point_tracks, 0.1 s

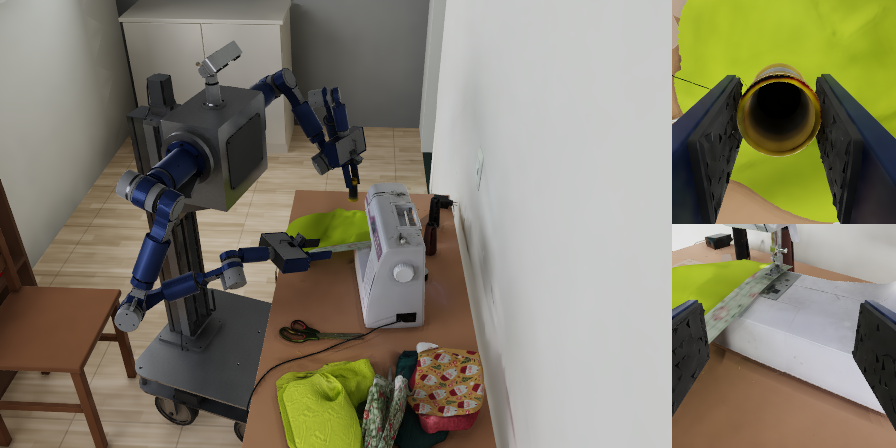R -44 75 1886, 81 -5 58, 53 47 -70, 62. L 56 -140 2122, 18 88 44, -61 45 -65, 30. Camera 1309, 0 -83 -56
0: (287.1, 251.8, 1.816)
1: (314.5, 242.2, 1.915)
2: (328.5, 255.9, 1.857)
10: (346.5, 149.4, 2.068)
11: (348.2, 185.5, 2.106)
12: (356.9, 179.5, 2.138)

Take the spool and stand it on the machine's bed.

0: (287.1, 251.8, 1.816)
1: (314.5, 242.1, 1.915)
2: (328.6, 255.9, 1.857)
10: (341.5, 152.0, 2.058)
11: (344.6, 187.1, 2.101)
12: (350.4, 183.5, 2.120)
